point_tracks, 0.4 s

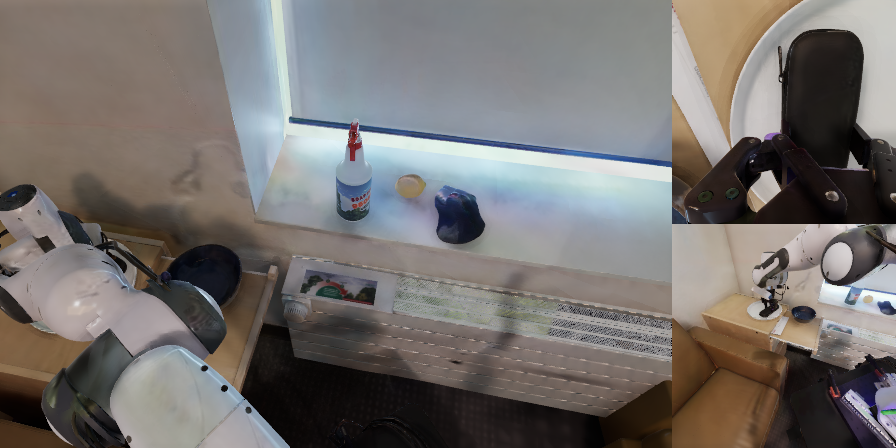R -577 152 1085, -8 57 82, -88 -42 21, 52. Camera 988, 0 -61 -79
0: (69.2, 263.4, 0.987)
1: (101.4, 296.1, 1.077)
2: (77.6, 282.3, 1.092)

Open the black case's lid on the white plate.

0: (57.0, 260.7, 0.939)
1: (85.0, 291.0, 1.034)
2: (72.6, 286.2, 1.038)
